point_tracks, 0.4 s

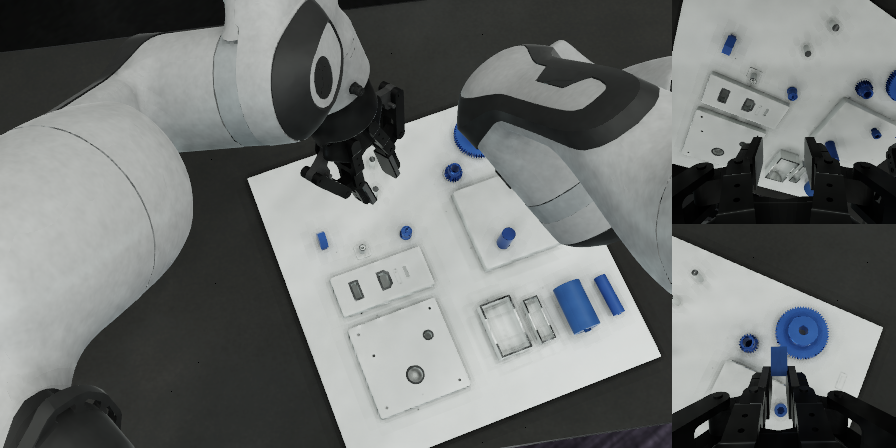R 202 -86 984, -26 3 96, 70 -68 22, 11. L 42 -50 911, 34 53 78, 65 -73 21, 32. Camera 1007, 0 -32 -95
0: (566.4, 135.1, 0.869)
1: (502.9, 158.0, 0.981)
2: (520.7, 140.3, 0.988)
10: (337.9, 105.1, 0.817)
11: (391.1, 159.3, 0.916)
12: (360.1, 194.2, 0.905)

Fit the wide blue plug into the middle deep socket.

0: (541.2, 144.1, 0.863)
1: (479.6, 173.2, 0.973)
2: (487.5, 158.8, 0.978)
10: (356.7, 94.3, 0.845)
11: (414.3, 140.4, 0.942)
12: (393.2, 179.3, 0.929)
